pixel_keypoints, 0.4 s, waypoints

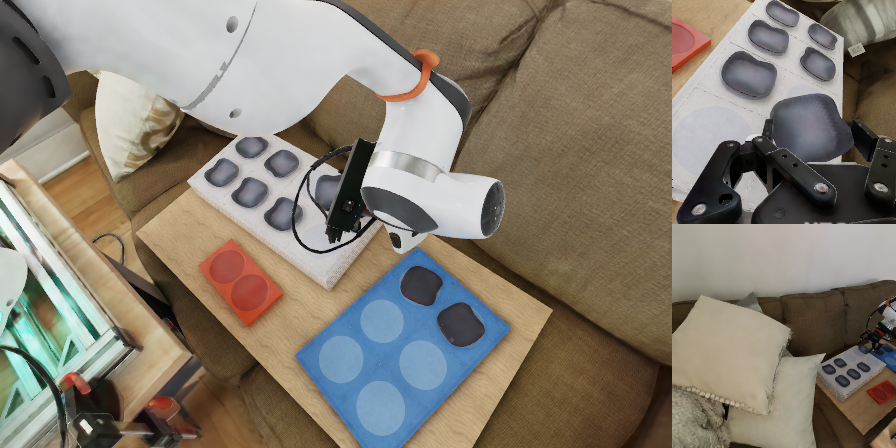R -1 -66 695, -57 -14 81, 34 -94 8, 78. Camera 880, -11 -50 -86

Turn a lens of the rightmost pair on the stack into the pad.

R511470452474480472476437446
